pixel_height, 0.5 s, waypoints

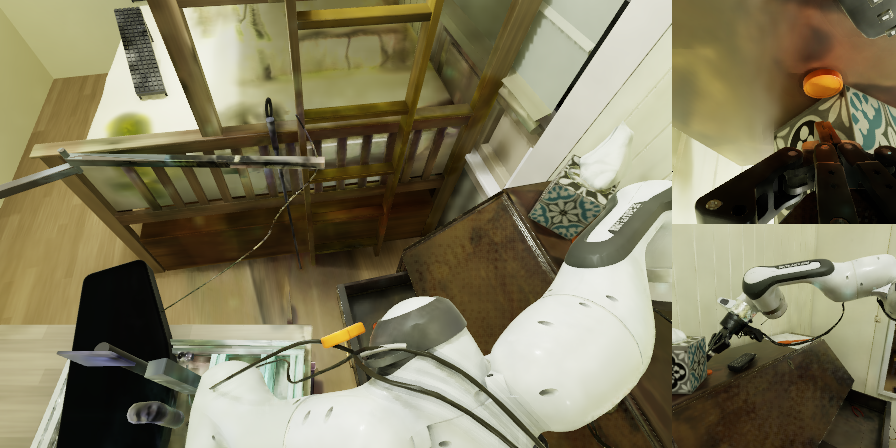R 577 639 406, 7 77 64, -99 0 12, 0. Camera 950, 0 83 56, 100 0 0

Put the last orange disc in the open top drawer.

R584241272500500500500
